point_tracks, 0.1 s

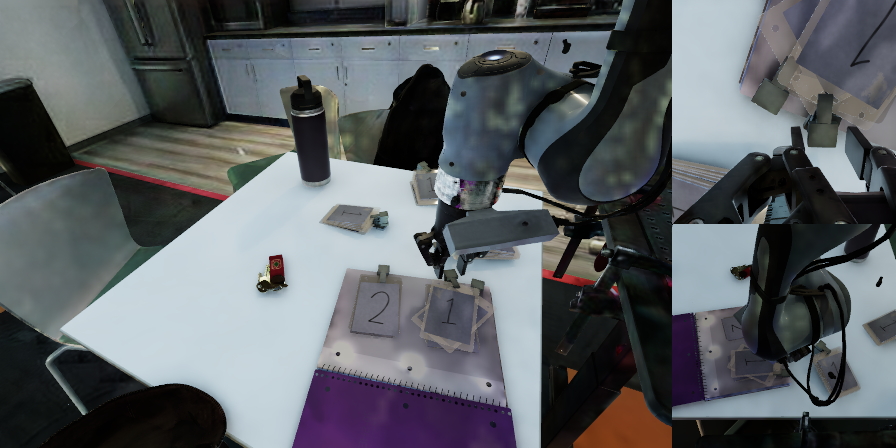R 202 81 578, 10 76 65, -99 15 -3, 36. Camera 467, -7 -79 -61
0: (460.5, 217.6, 0.500)
1: (465.6, 267.3, 0.578)
2: (434.8, 272.2, 0.577)

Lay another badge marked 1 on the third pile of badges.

0: (461.6, 216.7, 0.499)
1: (466.5, 266.6, 0.577)
2: (435.7, 271.4, 0.576)
